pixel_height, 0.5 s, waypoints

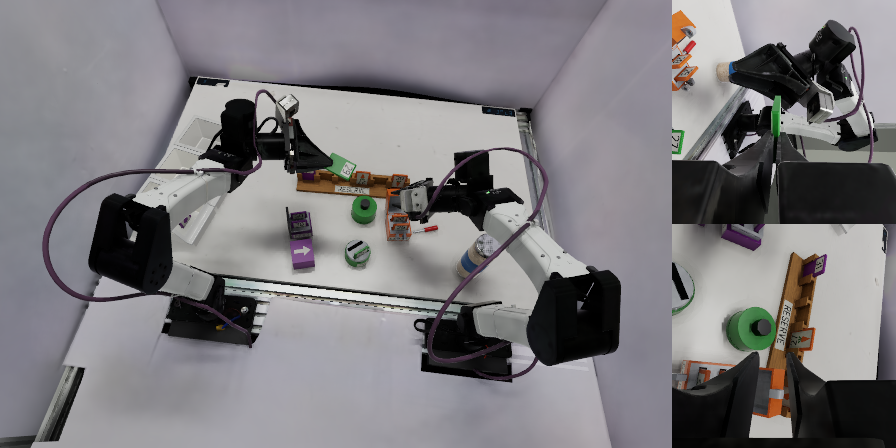R 155 716 448, -88 43 20, -13 -63 77, 22. L -5 619 481, 98 13 14, 15 -98 -17, 5. Camera 891, 2 88 47, 100 -2 0

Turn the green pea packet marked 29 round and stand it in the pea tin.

R383180281594464531501 L325156300501497486495
